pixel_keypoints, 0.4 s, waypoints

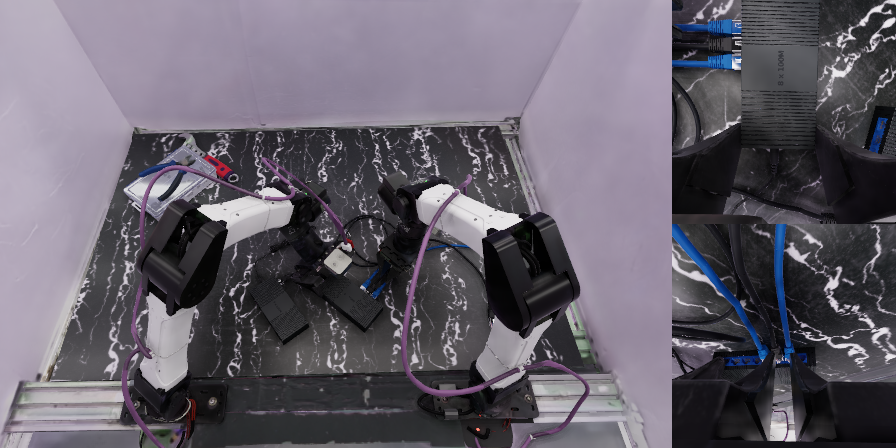R 115 112 871, -6 59 80, 70 60 -39, 14. L -12 131 882, 57 76 32, -63 65 -43, 65. Camera 843, 0 -53 -84

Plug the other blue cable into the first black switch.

R574508512561546512568560513 L463527501485600510502572499
